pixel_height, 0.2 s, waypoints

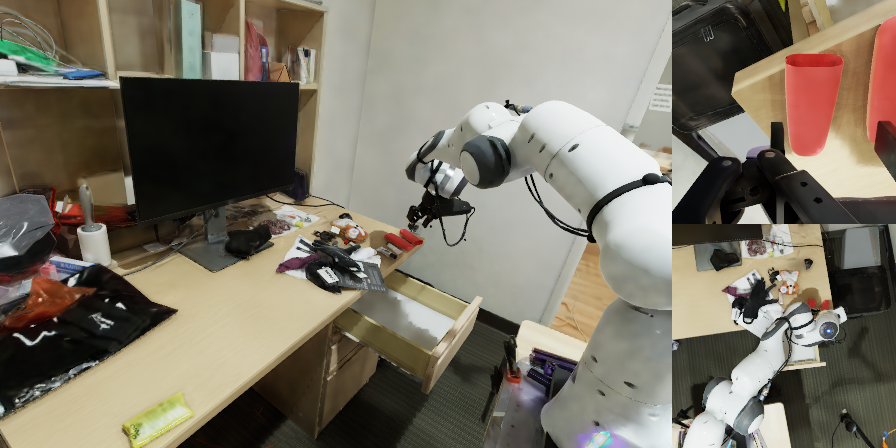R 355 532 1216, -17 93 31, -90 -1 -44, 60. Camera 603, 4 42 91, 99 -11 0

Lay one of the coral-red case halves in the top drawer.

R415235026502501500501
